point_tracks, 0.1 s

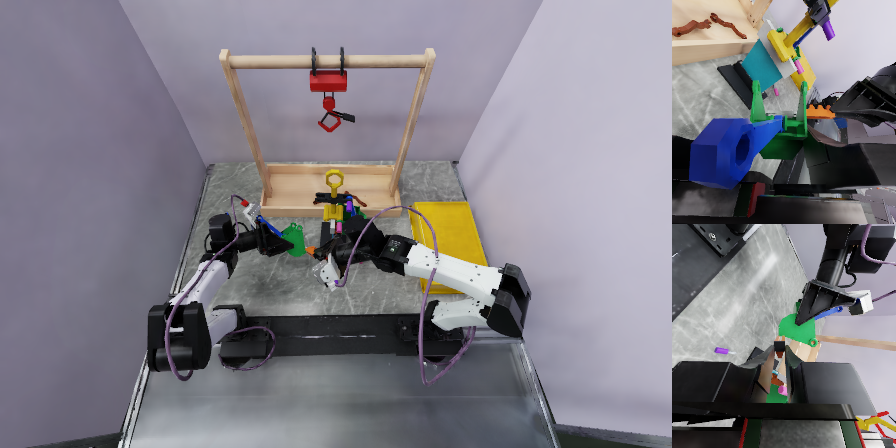R -50 89 809, -86 25 44, -41 -85 -32, 17. L -158 56 885, 90 -25 36, 40 12 -91, 70. Camera 968, 0 -53 -85
0: (355.6, 245.9, 0.756)
1: (321.3, 260.1, 0.815)
2: (315.8, 249.7, 0.803)
10: (247.6, 252.9, 0.842)
11: (289.5, 244.5, 0.845)
12: (282.7, 239.5, 0.926)

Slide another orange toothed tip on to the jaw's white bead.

0: (355.7, 246.1, 0.760)
1: (320.6, 258.0, 0.817)
2: (317.6, 252.4, 0.811)
10: (247.6, 252.9, 0.842)
11: (287.9, 243.3, 0.864)
12: (284.2, 240.6, 0.907)
